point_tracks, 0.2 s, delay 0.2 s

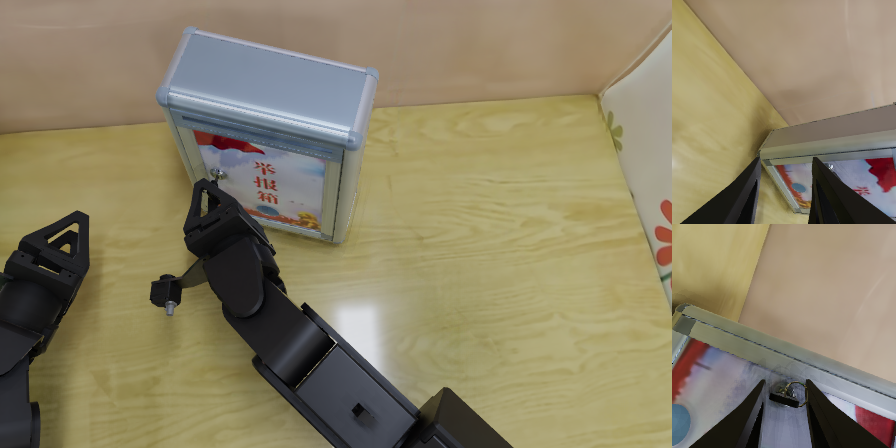R -151 -35 670, -43 -72 54, -31 -44 -84, 30. L -291 8 623, 15 -73 67, 52 -52 -68, 39. Camera 764, 5 -37 -93
0: (243.7, 272.2, 0.605)
1: (219.6, 204.7, 0.691)
2: (198.8, 184.5, 0.649)
10: (17.6, 322.6, 0.543)
11: (79.8, 217.2, 0.603)
12: (69.0, 244.1, 0.643)

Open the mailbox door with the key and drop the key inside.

0: (242.3, 272.4, 0.605)
1: (216.5, 203.3, 0.687)
2: (199.3, 186.6, 0.653)
10: (17.7, 322.5, 0.543)
11: (80.1, 216.8, 0.603)
12: (69.2, 244.3, 0.644)
